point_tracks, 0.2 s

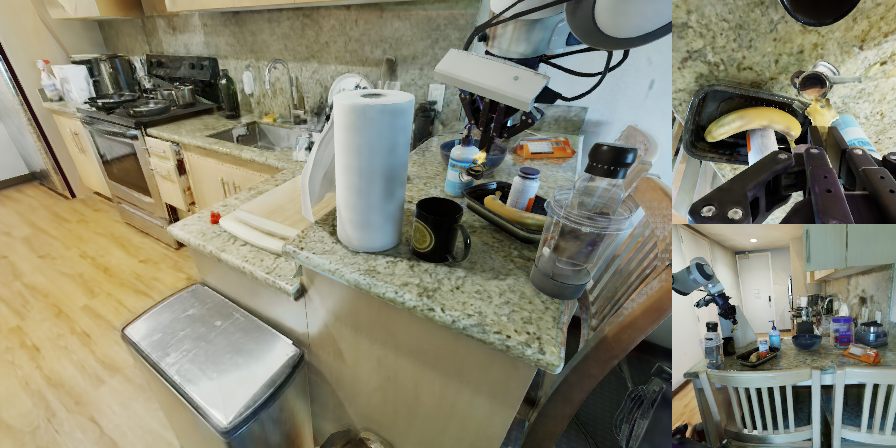R 267 -142 570, 13 60 79, -66 -54 52, 10. Camera 381, -2 -85 -52
0: (507.3, 77.8, 0.476)
1: (495.9, 146.6, 0.563)
2: (480.4, 139.7, 0.578)

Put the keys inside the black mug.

0: (491.6, 80.8, 0.459)
1: (481.0, 148.1, 0.550)
2: (470.2, 143.7, 0.560)
